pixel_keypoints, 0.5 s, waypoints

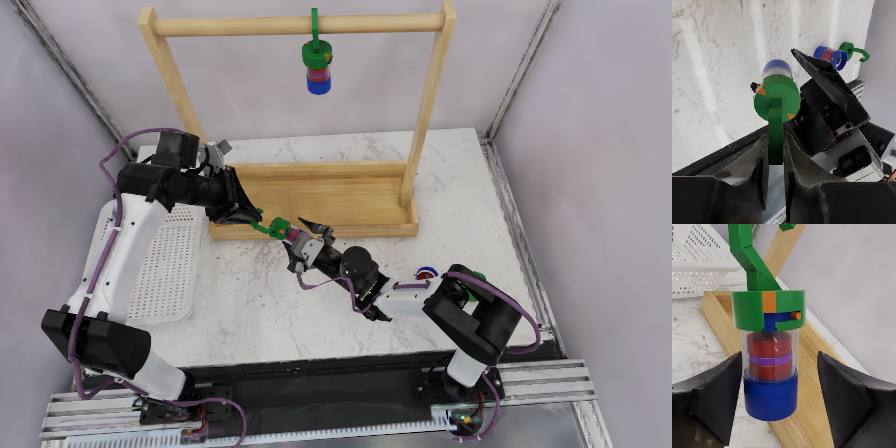R -95 20 880, -80 -55 23, 55 -83 -8, 61. L -171 -17 805, 61 9 79, 76 -34 -55, 10. Camera 965, -1 -50 -87

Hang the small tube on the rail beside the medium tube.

R500559499447539499467491501 L368477500421486503415490496
